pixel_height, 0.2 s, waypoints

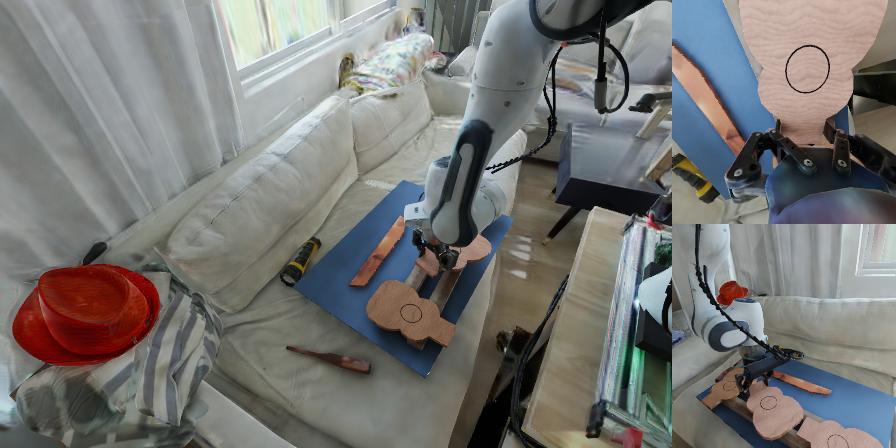R 232 724 582, 2 100 -3, 56 -3 -83, 72. Camera 856, -5 68 73, 100 7 0

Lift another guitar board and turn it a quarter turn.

R432268131502472503460
